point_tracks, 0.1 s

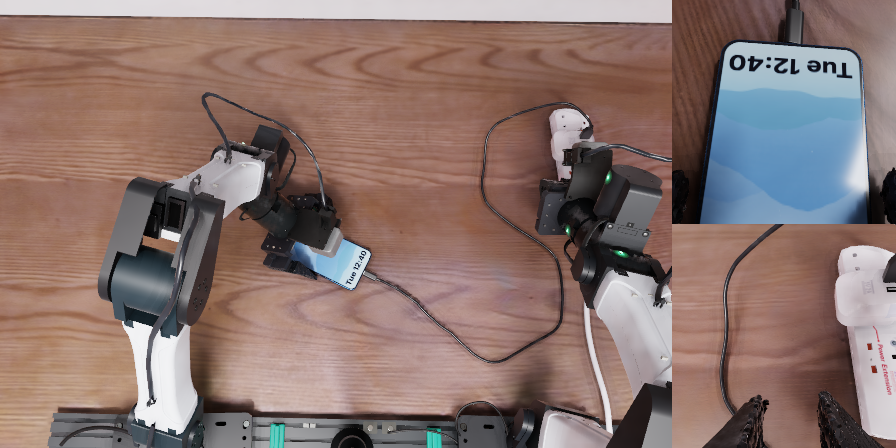R 331 -57 853, -4 -49 87, 100 0 4, 23. L -24 44 933, 59 52 62, -42 85 -31, 91. Camera 910, 0 -33 -95
0: (587.8, 224.6, 0.748)
1: (539.7, 186.2, 0.852)
2: (567.6, 186.1, 0.854)
10: (274.3, 212.3, 0.858)
11: (307.2, 280.0, 0.915)
12: (335.6, 222.0, 0.950)

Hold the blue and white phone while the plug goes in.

0: (604.1, 224.0, 0.763)
1: (569.3, 186.7, 0.871)
2: (598.3, 191.8, 0.867)
10: (273.4, 213.1, 0.860)
11: (305.4, 281.1, 0.917)
12: (333.9, 222.9, 0.953)
